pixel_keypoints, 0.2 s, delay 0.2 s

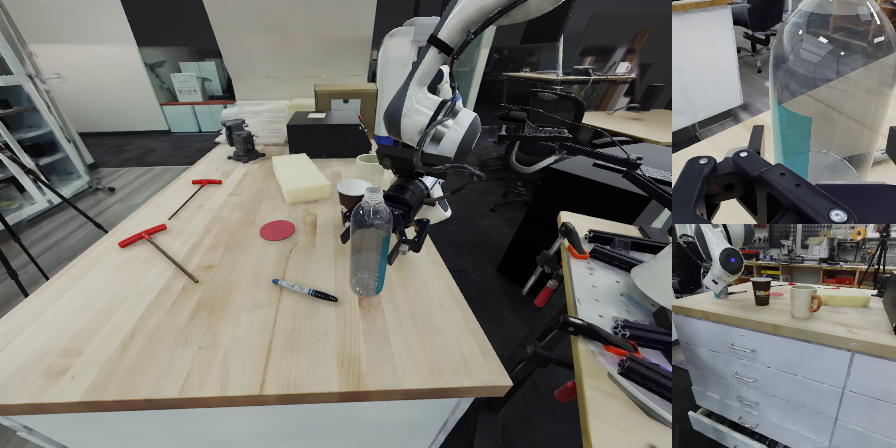R 47 45 412, -59 63 -49, -79 -33 53, 88. Camera 364, -1 -83 -56

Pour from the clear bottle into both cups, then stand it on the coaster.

R562481499545559532513536475
